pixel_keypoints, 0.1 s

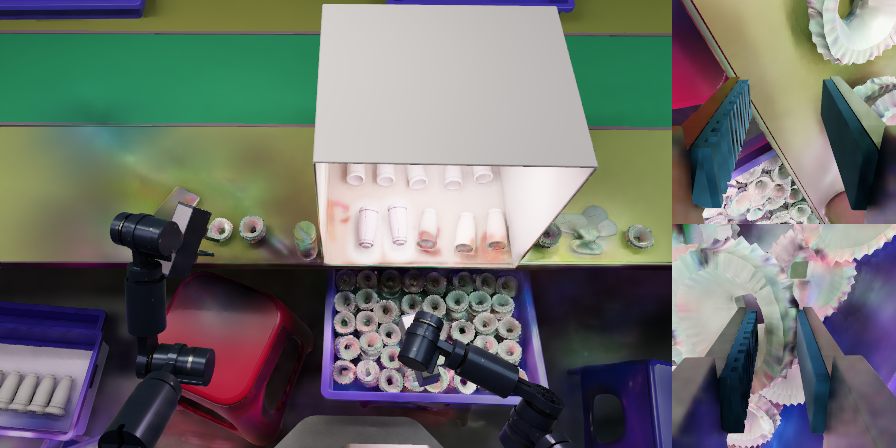R 203 368 1293, 3 53 85, 26 82 -52, 17. L -304 56 1199, 28 15 95, 34 -94 5, 29. Camera 1158, -1 -46 -89

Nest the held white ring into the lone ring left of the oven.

R584682477571696476576707484 L347546480385542477371571481
